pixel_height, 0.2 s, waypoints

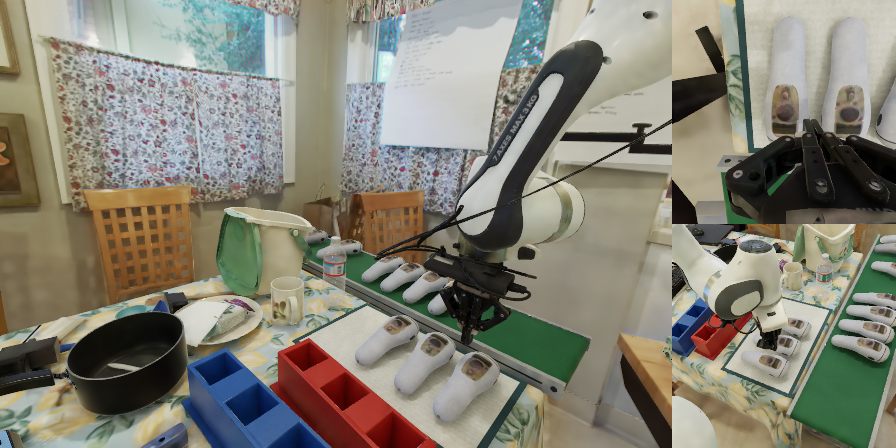R 267 368 548, -1 100 -1, -71 0 71, 0. Camera 471, 1 27 96, 100 -4 0

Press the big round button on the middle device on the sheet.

R440329093501501498499
